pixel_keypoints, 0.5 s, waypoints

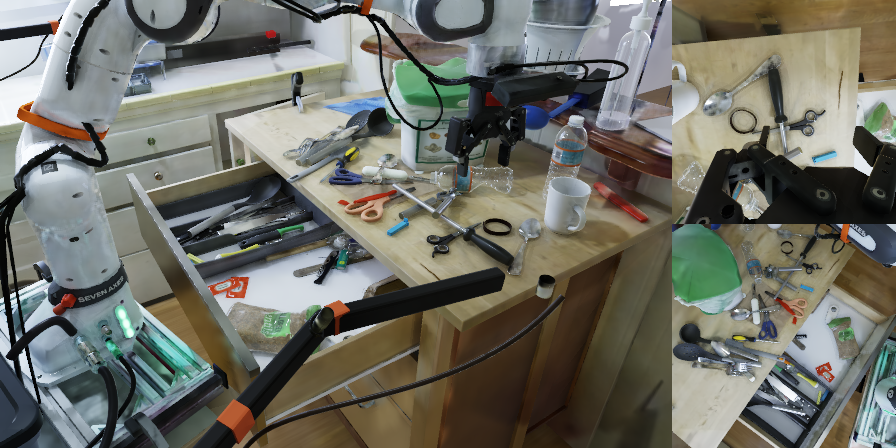R 256 -93 912, 3 87 48, -90 24 -37, 88. Camera 594, 0 -84 -54

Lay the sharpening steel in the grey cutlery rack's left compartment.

R669322495681412501636432496
